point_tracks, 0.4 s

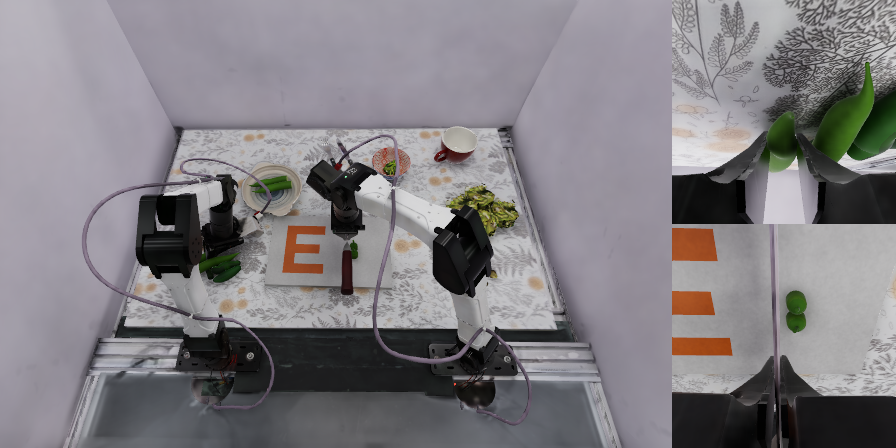R 28 25 949, 4 24 97, 100 0 -4, 2. L -352 83 1040, -19 64 75, 47 73 -50, 21. Camera 934, -2 -53 -85
0: (346.5, 222.5, 0.833)
1: (342.5, 233.8, 0.950)
2: (351.2, 233.8, 0.949)
10: (207.8, 226.6, 0.951)
11: (212.7, 259.3, 1.030)
12: (208.3, 248.1, 1.051)

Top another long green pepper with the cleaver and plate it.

0: (346.5, 222.5, 0.833)
1: (343.0, 233.8, 0.950)
2: (350.9, 233.8, 0.949)
10: (208.1, 225.3, 0.954)
11: (210.8, 255.0, 1.038)
12: (208.6, 249.5, 1.048)
